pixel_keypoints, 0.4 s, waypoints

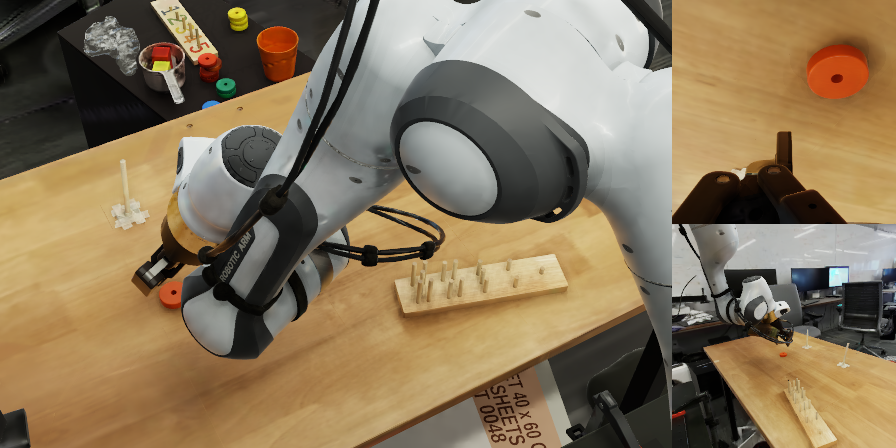R -206 51 1191, -39 34 86, -61 60 -51, 56. Camera 1003, 0 -65 -76

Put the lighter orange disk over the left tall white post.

R364557534361570532317630531
